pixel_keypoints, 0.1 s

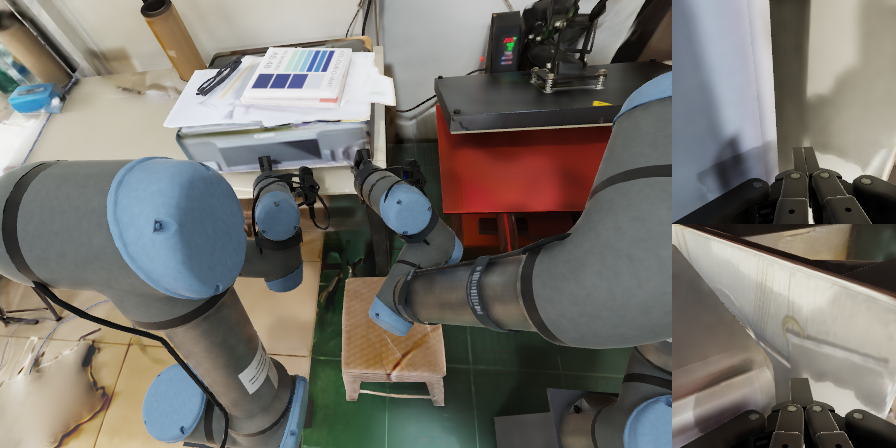R 47 -129 871, -22 -36 91, 9 92 38, 0. L -170 -119 903, -23 -36 91, 10 92 39, 2. Camera 936, -15 -47 -87

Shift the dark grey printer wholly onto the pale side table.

R535438505519415506520423503 L434446502432435504430418500
